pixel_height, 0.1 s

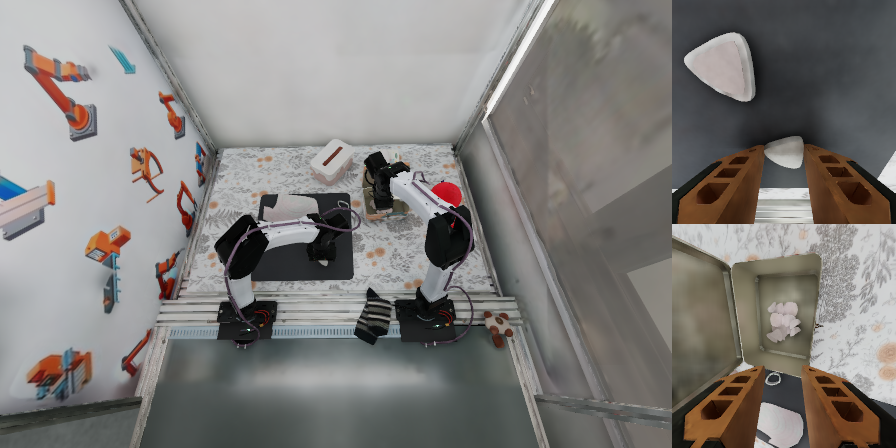R 157 820 551, 9 94 32, 10 31 -95, 34. L -65 935 364, -1 100 -1, 100 1 -2, 37. Camera 954, -1 88 48, 100 2 0

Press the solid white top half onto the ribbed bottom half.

R382200134500500500499 L322257038500500500494
